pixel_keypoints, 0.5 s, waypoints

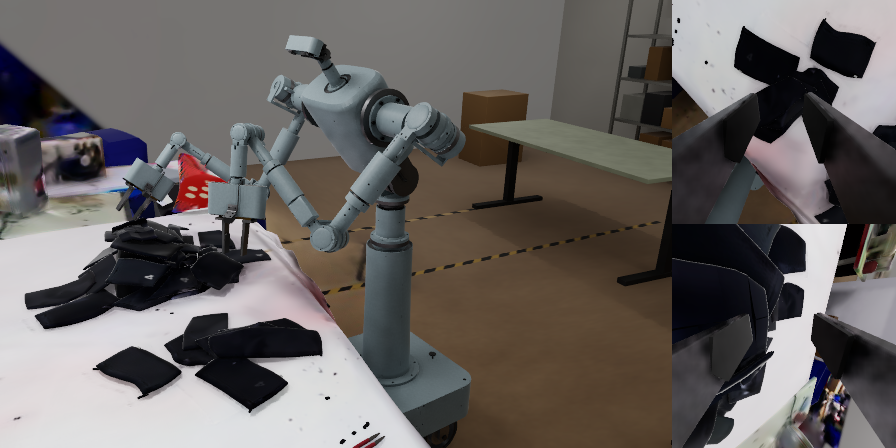R -719 -42 2044, -54 83 -11, -61 -48 -63, 60. L -269 68 1568, -7 99 12, -96 -10 26, 44. Base. Head 0 66. Camera 912, 0 -94 -34

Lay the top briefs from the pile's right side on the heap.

R314434499303484498286469501 L402471500388536501411540499 E500499
